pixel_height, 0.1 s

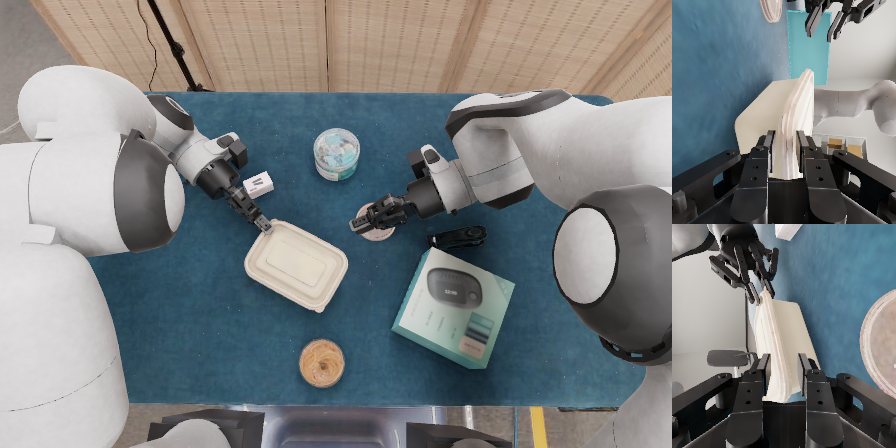R 50 760 293, -90 34 -29, 33 94 10, 25. L -144 781 299, 71 24 -67, 18 -97 -16, 19. Camera 845, 0 93 36, 100 0 0

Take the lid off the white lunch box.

R362226085500500500501 L260227066500493500482
